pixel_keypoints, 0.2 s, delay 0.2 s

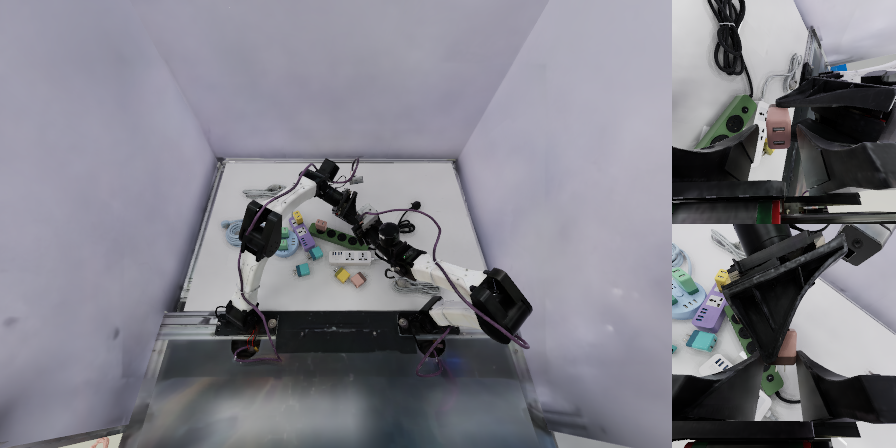R 84 1 920, -53 -55 65, 78 -62 11, 41. L 68 -7 932, 84 49 23, 21 9 -97, 55. Camera 944, 0 -52 -86

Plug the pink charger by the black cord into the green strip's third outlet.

R545530499521502501525497496 L490469486522494498516492486
